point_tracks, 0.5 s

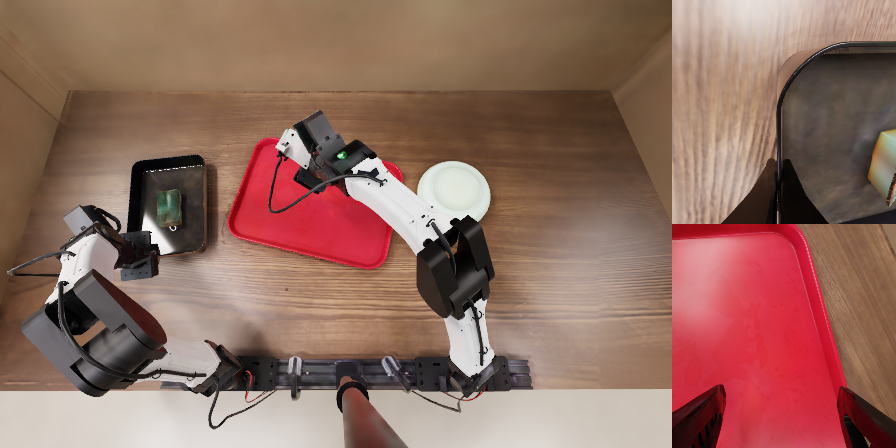R -54 -137 838, -28 -17 95, 50 -87 -1, 65. L -427 77 857, -2 13 99, -13 -98 13, 3. Camera 866, 0 -35 -94
0: (325.3, 166.0, 0.724)
1: (303.3, 180.8, 0.838)
2: (321.6, 148.8, 0.837)
10: (127.5, 254.2, 0.738)
11: (155.2, 251.9, 0.859)
12: (155.8, 261.5, 0.856)

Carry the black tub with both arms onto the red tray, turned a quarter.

0: (295.5, 172.2, 0.739)
1: (269.5, 184.5, 0.841)
2: (288.6, 158.0, 0.851)
10: (114.4, 270.4, 0.721)
11: (146.5, 266.1, 0.842)
12: (146.1, 274.8, 0.839)
